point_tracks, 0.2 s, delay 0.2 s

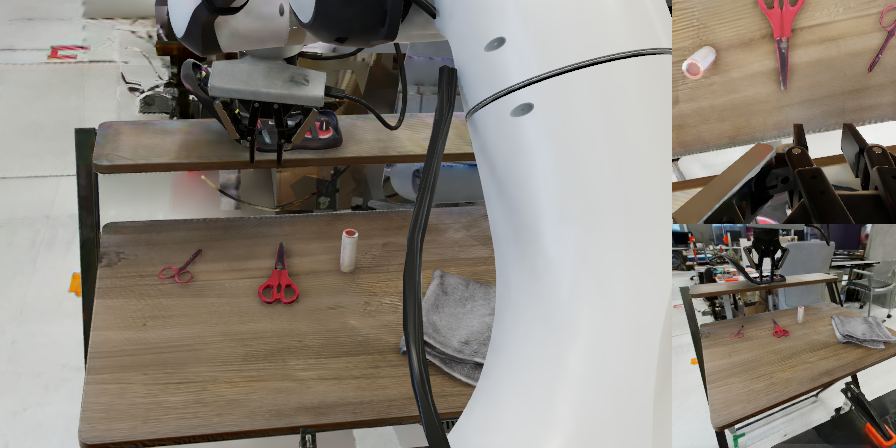R -93 -95 1122, -7 75 66, -100 -8 -1, 32. Camera 704, 5 -84 -54
0: (268.4, 77.3, 1.043)
1: (286.2, 155.6, 1.122)
2: (248.0, 152.4, 1.122)

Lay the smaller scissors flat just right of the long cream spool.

0: (227.9, 110.1, 1.058)
1: (248.7, 189.2, 1.129)
2: (212.4, 183.3, 1.135)
